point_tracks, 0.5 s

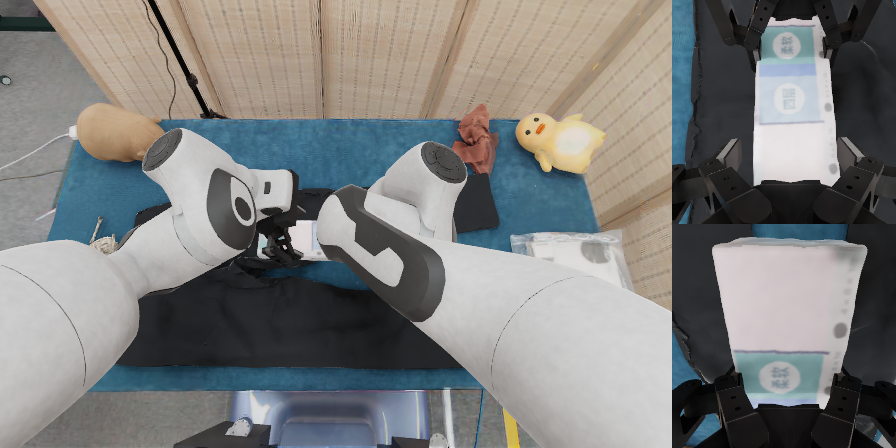R 25 35 745, -35 35 87, 0 93 -37, 62. L -74 19 723, 44 35 83, -1 92 -38, 85. Camera 852, 0 -38 -93
0: (373.4, 220.0, 0.641)
1: (347.7, 222.6, 0.760)
2: (348.2, 260.2, 0.730)
10: (262.8, 211.1, 0.624)
11: (298.0, 258.7, 0.703)
12: (300.5, 210.0, 0.743)

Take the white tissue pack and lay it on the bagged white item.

0: (442.8, 221.3, 0.644)
1: (405.5, 238.8, 0.751)
2: (413.4, 257.3, 0.736)
10: (174.3, 214.8, 0.565)
11: (227.5, 261.3, 0.650)
12: (225.1, 209.1, 0.689)
